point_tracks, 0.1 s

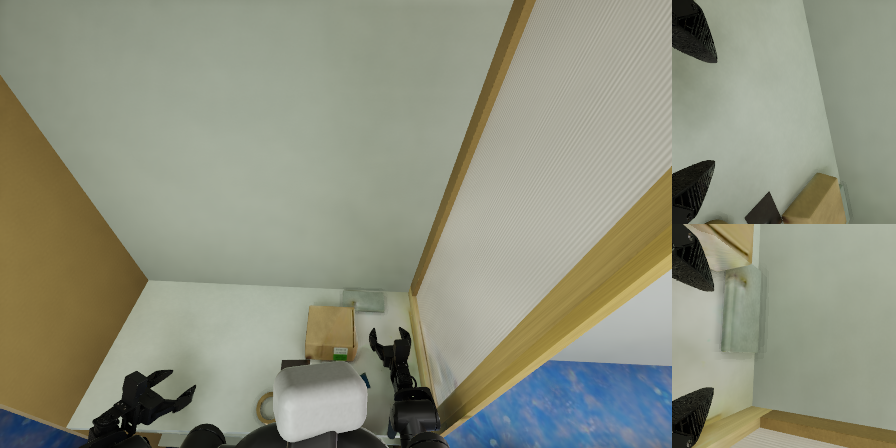R 195 398 1179, -5 -45 89, 100 -1 5, 92. L -479 489 970, 34 -10 94, 90 33 -29, 92. Camera 1205, 3 -70 -71
0: (393.2, 352.0, 1.071)
1: (372.0, 326.9, 1.176)
2: (400.6, 326.1, 1.181)
10: (152.1, 401.3, 0.857)
11: (199.6, 385.8, 0.953)
12: (173.1, 368.9, 0.986)

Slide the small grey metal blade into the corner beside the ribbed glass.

0: (392.5, 374.7, 1.046)
1: (371.8, 347.7, 1.154)
2: (401.2, 347.7, 1.157)
